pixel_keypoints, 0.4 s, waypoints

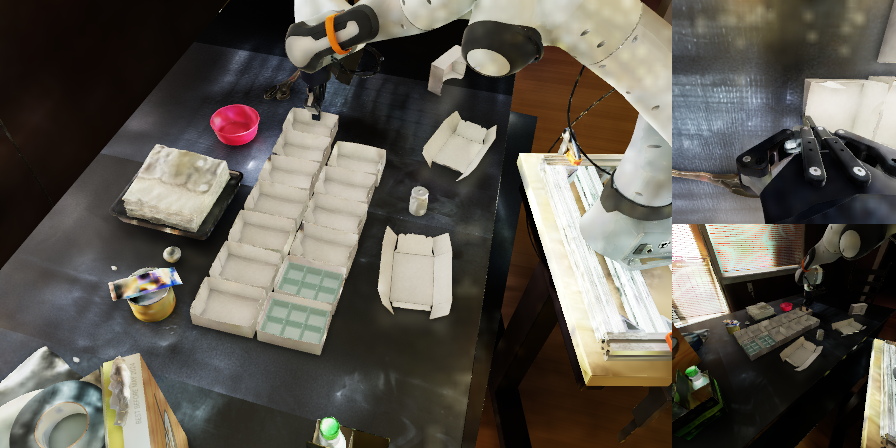R -48 -275 1400, 0 65 76, -25 73 -63, 2. Camera 916, 0 -65 -76

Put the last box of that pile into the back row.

R480277500484328507479348493
